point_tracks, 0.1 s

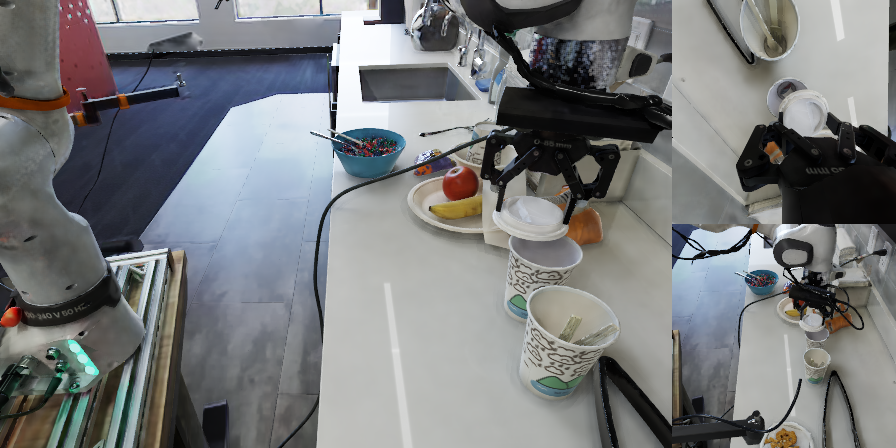R 257 -15 542, 4 83 55, -90 -21 38, 77. Camera 446, -4 -83 -55
0: (555.5, 124.4, 0.476)
1: (573.4, 220.5, 0.524)
2: (493.2, 205.6, 0.560)

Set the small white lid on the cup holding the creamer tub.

0: (557.2, 124.4, 0.478)
1: (557.8, 216.8, 0.533)
2: (510.3, 208.1, 0.555)
